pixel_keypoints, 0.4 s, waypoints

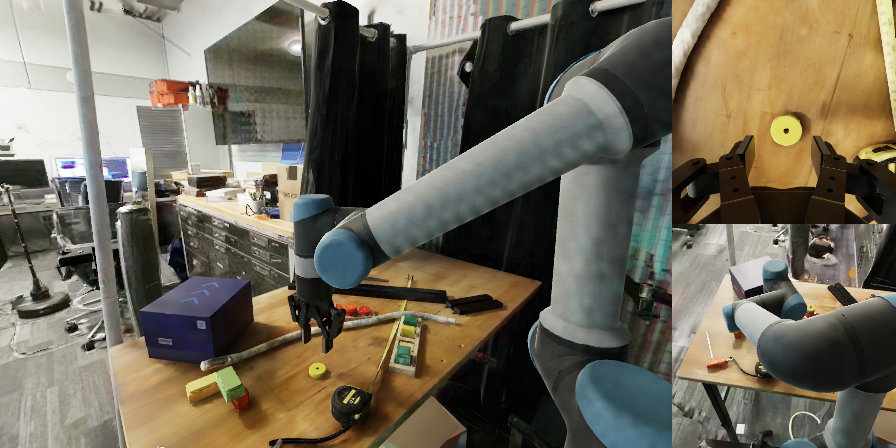R -41 243 631, 1 97 24, 81 13 -58, 47. Camera 461, -1 -97 -24

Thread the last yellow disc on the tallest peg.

R480598493470668491492684496
